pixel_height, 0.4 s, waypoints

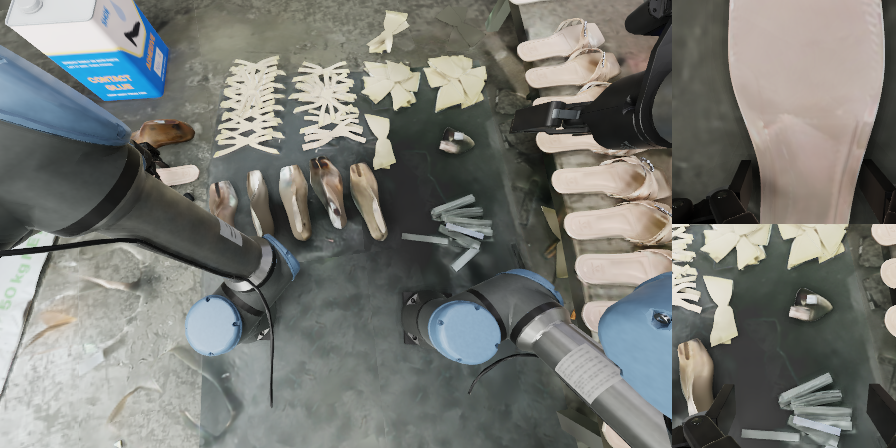R 310 341 231, 3 89 46, 100 0 -6, 88. L -560 744 333, 0 100 0, -24 0 97, 74. Camera 751, -2 97 23, 100 2 0

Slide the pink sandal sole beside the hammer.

R543128410 L168177016500497500459
